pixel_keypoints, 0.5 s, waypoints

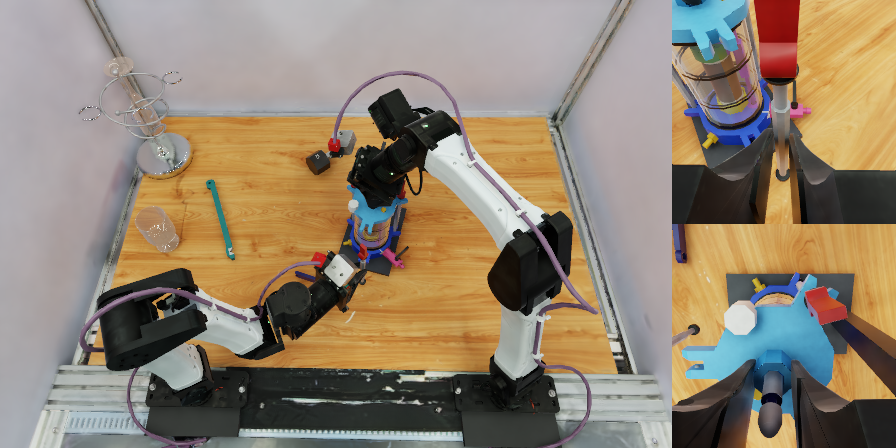R 75 -56 916, -47 30 83, 29 -83 47, 26. L 49 91 905, 72 -58 38, 69 64 -33, 10. Camera 962, -2 -50 -86

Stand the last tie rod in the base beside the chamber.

R571425505536467511537455498 L478614526524563524517553520
